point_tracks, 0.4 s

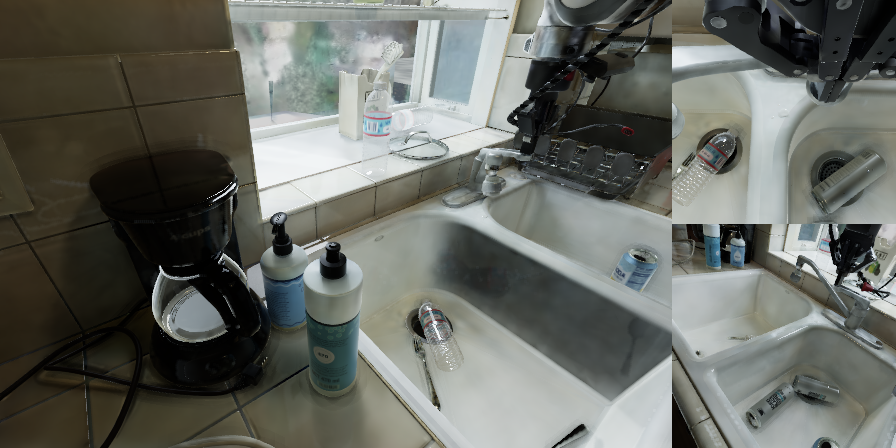R 400 -160 677, 0 85 52, 80 -31 51, 0. Camera 399, 1 -84 -54
0: (546.9, 85.5, 0.614)
1: (525.1, 148.3, 0.672)
2: (529.9, 146.4, 0.682)

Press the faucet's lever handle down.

0: (551.2, 77.0, 0.604)
1: (527.5, 141.2, 0.663)
2: (532.4, 139.3, 0.674)
